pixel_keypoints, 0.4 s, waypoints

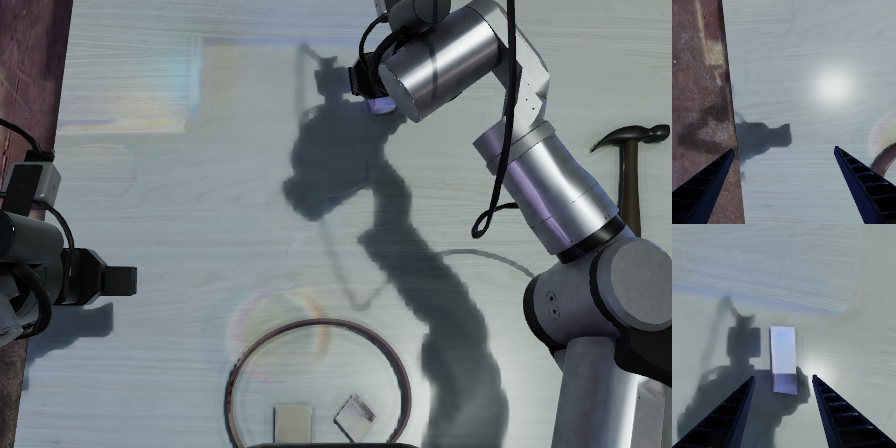R 68 -201 899, -17 -22 96, 97 -20 13, 59. L -290 62 728, -5 5 100, 100 2 5, 103. Camera 902, 6 -33 -94

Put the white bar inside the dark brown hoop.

R564294560513299552569284552 L196589500298584500182582500
